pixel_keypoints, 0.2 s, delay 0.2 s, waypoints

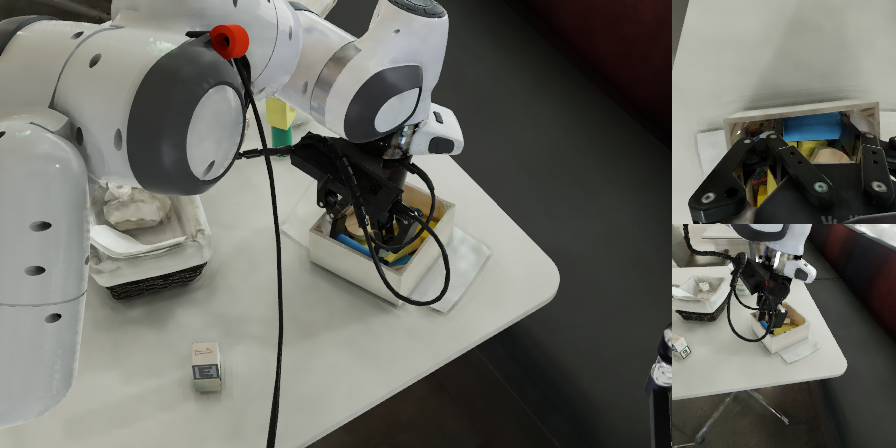R 25 30 1418, -17 76 63, -78 -49 39, 60. Camera 1163, 0 -63 -78

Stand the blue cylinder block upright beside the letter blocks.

R540377466535509473509484463
